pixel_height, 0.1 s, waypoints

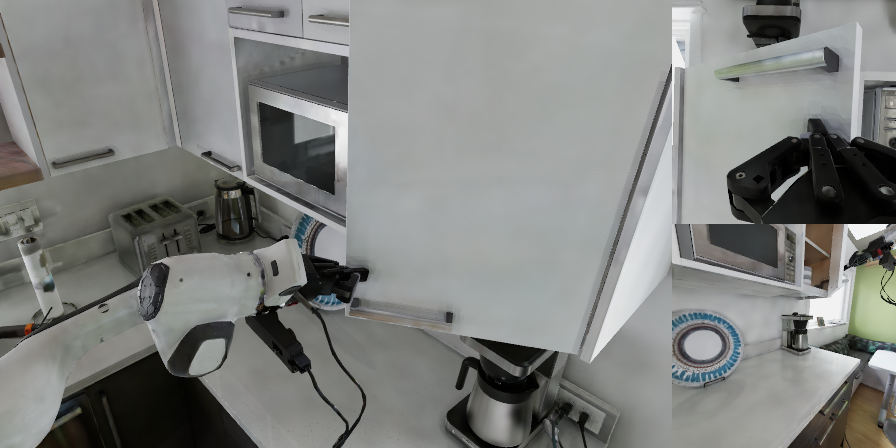R 41 454 658, 78 32 55, -59 4 81, 0. Camera 1058, 0 48 88, 100 0 0

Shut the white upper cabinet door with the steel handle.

R369261604504502502500
